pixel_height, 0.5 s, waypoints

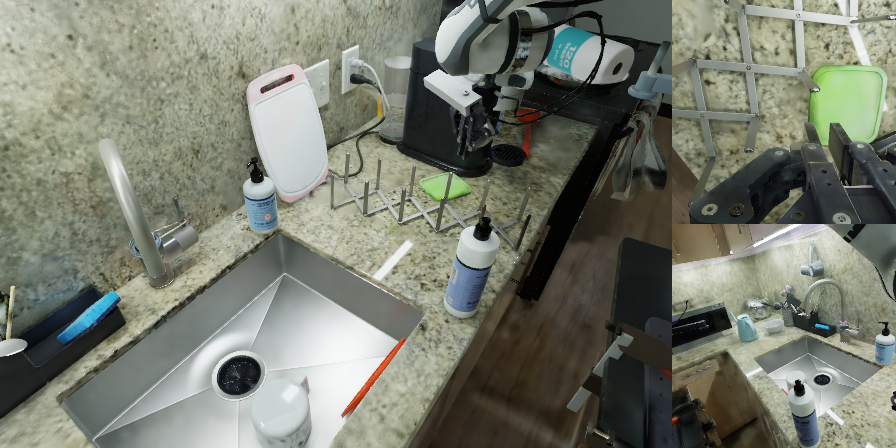R 286 491 813, -1 100 3, -42 -3 91, 15. Camera 795, 0 65 76, 100 0 0

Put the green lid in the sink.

R460168239497501499501
